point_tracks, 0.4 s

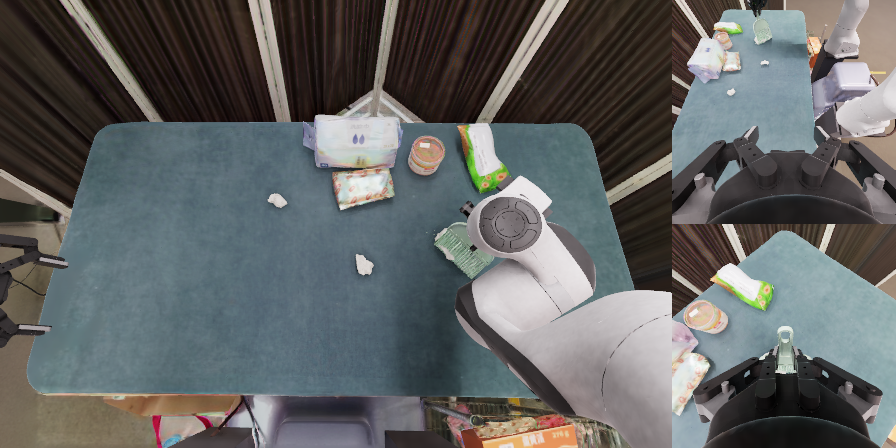R 312 10 749, 31 3 95, 68 69 -25, 20. L -414 105 529, 56 30 77, 1 93 -37, 85. Camera 850, 0 -37 -93
0: (492.4, 227.8, 0.635)
1: (479.2, 222.3, 0.754)
2: (494.5, 235.8, 0.744)
10: (-62.7, 281.1, 0.436)
11: (42.6, 333.3, 0.509)
12: (62.8, 261.2, 0.548)

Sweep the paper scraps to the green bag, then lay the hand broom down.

0: (518.2, 203.1, 0.658)
1: (508.4, 205.6, 0.772)
2: (515.8, 212.1, 0.767)
10: (-62.8, 281.1, 0.436)
11: (42.6, 333.3, 0.509)
12: (62.8, 261.2, 0.548)
